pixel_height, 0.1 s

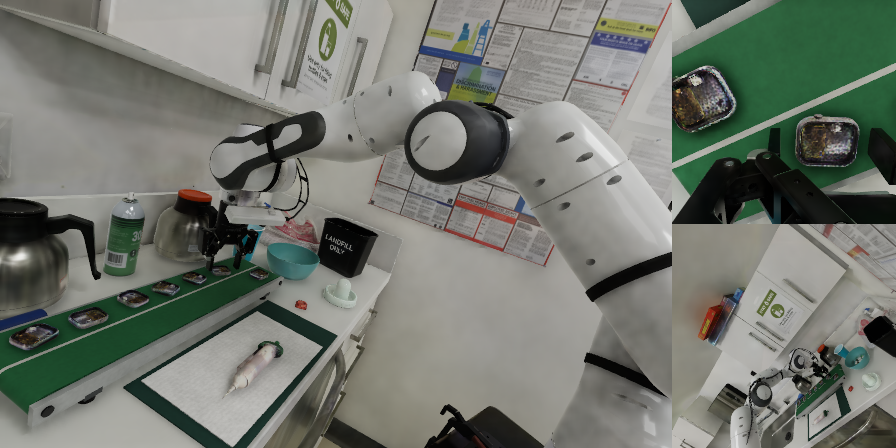R -180 366 762, 2 100 -1, -74 1 -67, 67. Camera 432, 7 23 97, 96 -29 0

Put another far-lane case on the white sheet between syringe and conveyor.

R220271052501502501499
